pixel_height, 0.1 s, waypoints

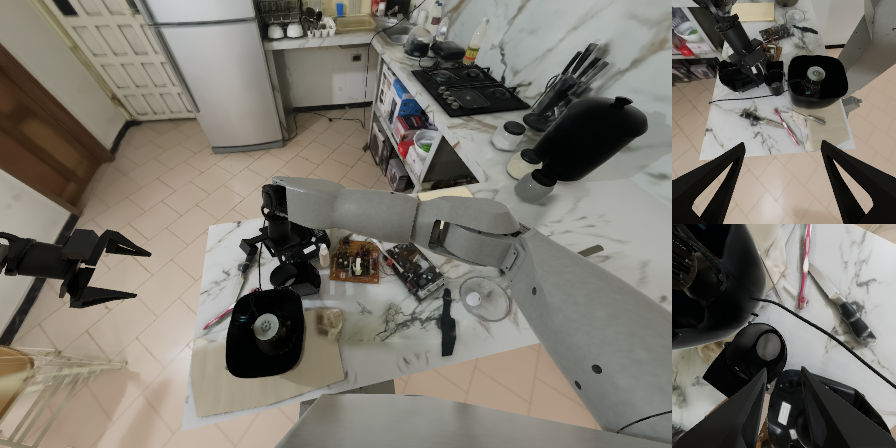R -170 614 293, -15 92 -36, -70 16 70, 40. L -412 444 178, 70 71 9, 13 0 -99, 89. Base. Head 0 56. Camera 734, 0 83 56, 100 0 0

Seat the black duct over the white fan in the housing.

R278258114500500500500 L138274289500499500500 B500500500
